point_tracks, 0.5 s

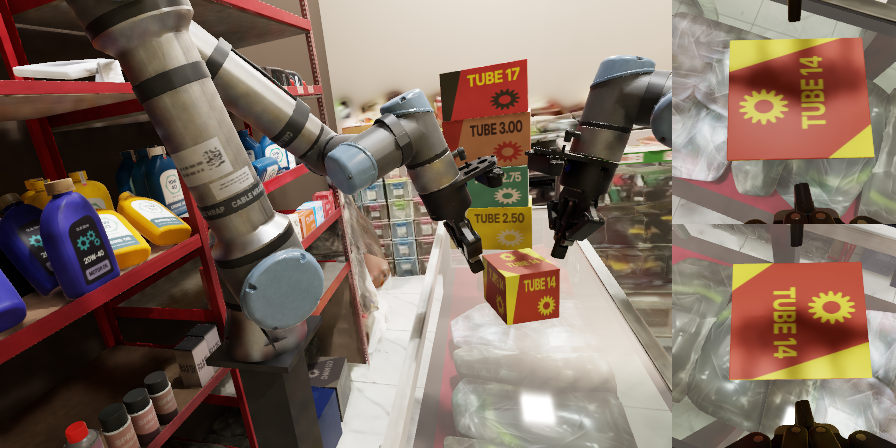R 397 49 715, -19 95 27, -2 -28 96, 0. L 251 74 717, 46 85 26, 3 28 -96, 0. Camera 405, -15 -95 -28
0: (582.5, 186.2, 0.683)
1: (562.1, 253.6, 0.706)
2: (555.9, 249.7, 0.725)
10: (450.3, 208.0, 0.686)
11: (478.5, 267.7, 0.708)
12: (474.5, 263.5, 0.727)

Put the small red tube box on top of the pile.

0: (573.1, 203.2, 0.690)
1: (553.2, 269.4, 0.713)
2: (547.2, 265.2, 0.732)
10: (460.3, 221.6, 0.693)
11: (488.1, 280.4, 0.715)
12: (483.8, 275.8, 0.734)
